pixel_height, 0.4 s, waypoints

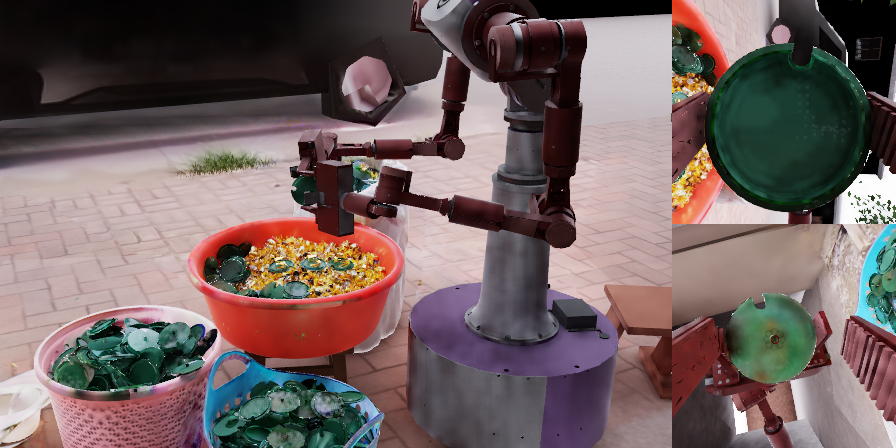R -78 558 1817, -19 15 -97, 14 98 12, 65. L -70 558 1760, -58 10 81, -2 -99 11, 76. Camera 1284, 0 34 94, 100 0 0

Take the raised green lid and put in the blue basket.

R303172747544492524526 L307184744448500497487
